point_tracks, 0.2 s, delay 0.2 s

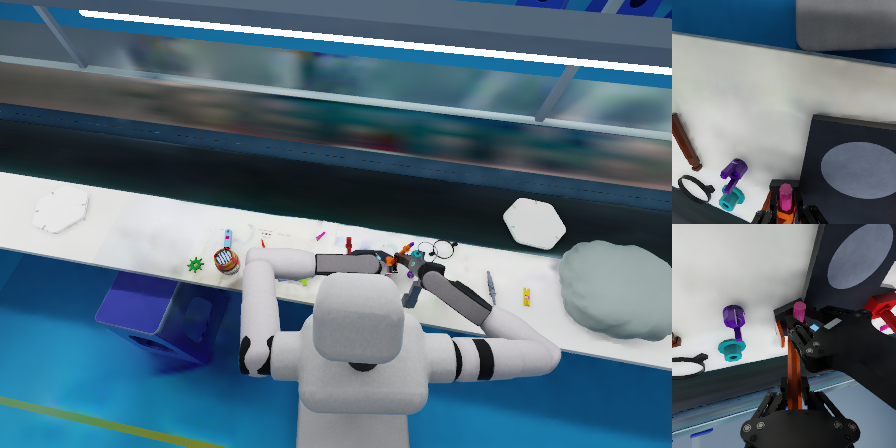R 231 112 1280, -18 -18 97, -96 -17 -21, 16. L 197 174 1334, 37 15 92, -93 13 35, 22. Camera 1297, -2 -47 -88
0: (413.8, 265.1, 1.164)
1: (405.2, 256.2, 1.284)
2: (396.0, 254.7, 1.277)
10: (380.8, 269.6, 1.224)
11: (383.4, 271.2, 1.342)
12: (394.3, 270.3, 1.327)

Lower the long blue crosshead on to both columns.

0: (413.8, 265.0, 1.164)
1: (403.2, 255.8, 1.282)
2: (398.1, 255.0, 1.278)
10: (379.7, 270.3, 1.216)
11: (382.8, 272.1, 1.333)
12: (393.5, 271.2, 1.319)
